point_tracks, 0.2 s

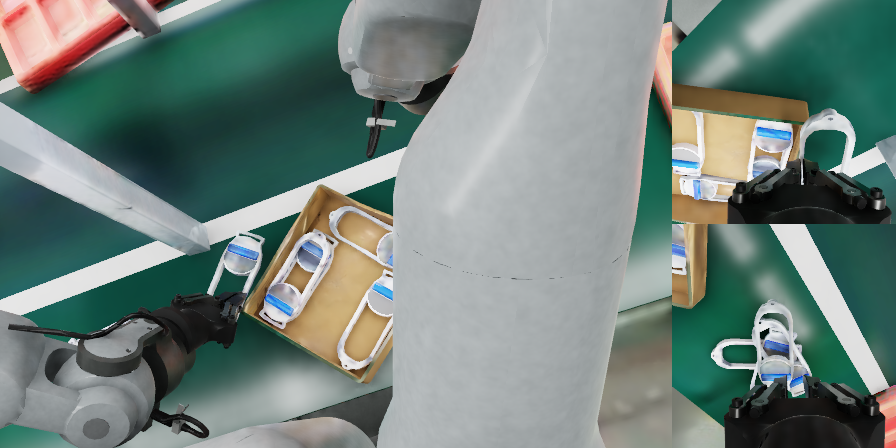R 228 -98 754, 58 22 78, 22 -97 10, 20. L -132 101 828, 33 -19 93, -92 -29 27, 5. Camera 865, -23 -27 -93
0: (477.1, 112.9, 0.660)
1: (511.6, 162.1, 0.752)
2: (517.6, 132.3, 0.756)
10: (194.8, 325.8, 0.717)
11: (234.2, 293.1, 0.831)
12: (249.8, 298.9, 0.824)

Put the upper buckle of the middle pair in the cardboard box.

0: (476.7, 111.9, 0.660)
1: (510.8, 161.0, 0.752)
2: (516.9, 131.1, 0.756)
10: (208.0, 322.2, 0.715)
11: (251.7, 290.2, 0.827)
12: (263.8, 295.8, 0.821)
